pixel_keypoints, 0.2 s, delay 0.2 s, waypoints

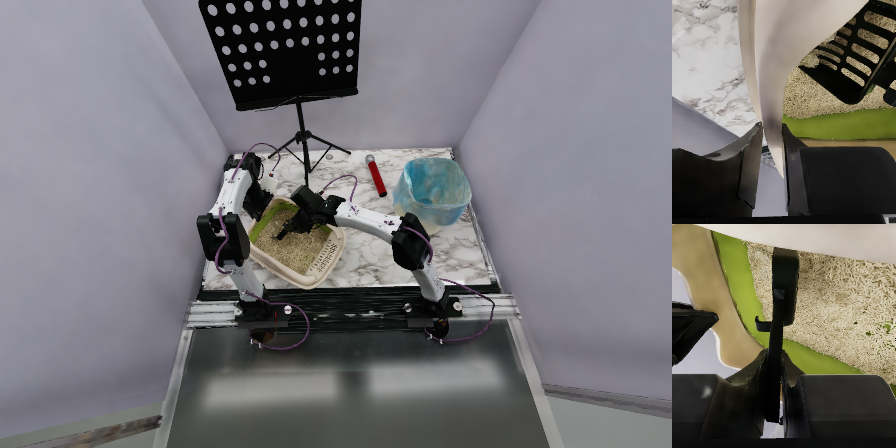R -162 8 920, -52 11 85, 69 64 34, 12. L -298 -29 951, 2 45 89, 87 44 -24, 18. Camera 961, -2 -47 -88

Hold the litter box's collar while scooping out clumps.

R465497531450498529454503525 L412463501424490502420487498
